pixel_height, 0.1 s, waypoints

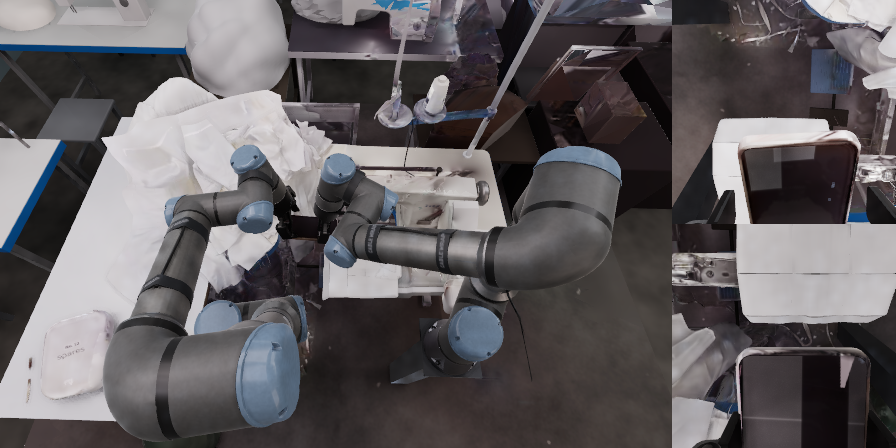R -42 923 483, -17 99 0, -3 -1 -100, 81. L -117 891 484, 26 97 -1, 2 0 100, 87. Camera 1166, 0 88 48, 100 0 0

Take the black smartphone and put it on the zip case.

R321229243500500501460 L297226262500500500501
